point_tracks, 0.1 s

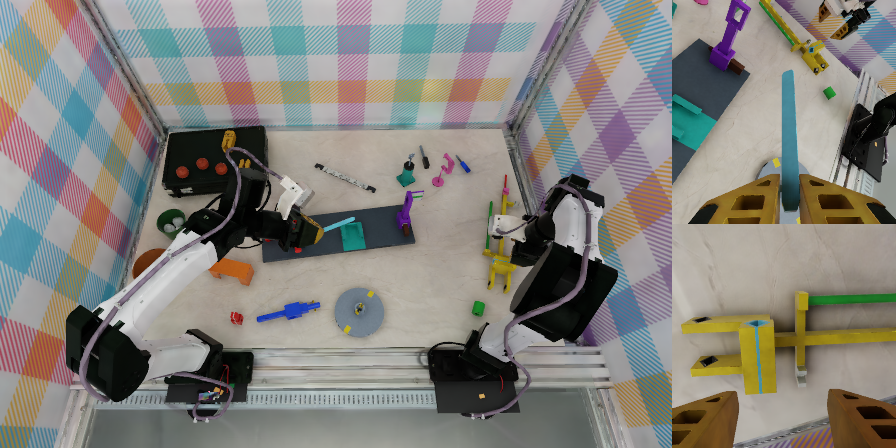R 436 60 944, -10 39 91, 26 -88 40, 45. L -38 15 820, 86 12 50, 42 40 -81, 8. Camera 960, -1 -50 -87
0: (544.3, 230.2, 0.834)
1: (514.1, 261.0, 0.931)
2: (516.0, 236.8, 0.957)
10: (264.3, 224.7, 0.760)
11: (320.8, 234.0, 0.808)
12: (315.8, 228.5, 0.831)

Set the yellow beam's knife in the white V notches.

0: (541.7, 234.3, 0.846)
1: (512.7, 267.7, 0.936)
2: (514.0, 244.0, 0.967)
10: (264.3, 224.7, 0.760)
11: (320.1, 233.1, 0.811)
12: (316.5, 229.2, 0.828)
